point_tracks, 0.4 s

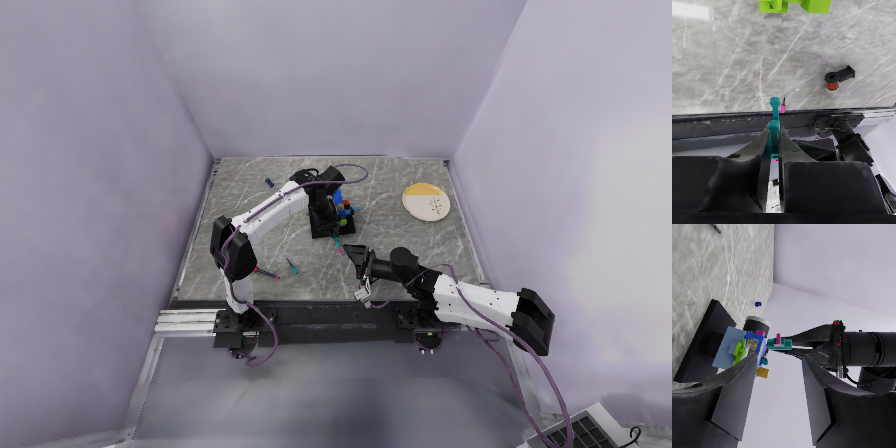R 37 89 831, -94 -12 32, -24 -44 -87, 46. L -5 32 869, 25 44 86, 93 -34 -9, 7. Camera 937, 2 -53 -85
0: (385.6, 258.3, 0.792)
1: (349.8, 255.7, 0.859)
2: (345.5, 248.5, 0.802)
10: (324.0, 216.9, 0.766)
11: (338.3, 232.3, 0.868)
12: (330.7, 235.1, 0.870)

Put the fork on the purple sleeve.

0: (381.4, 254.4, 0.799)
1: (346.5, 252.5, 0.868)
2: (341.8, 244.9, 0.812)
10: (324.0, 217.1, 0.766)
11: (337.3, 232.8, 0.868)
12: (331.6, 234.8, 0.870)
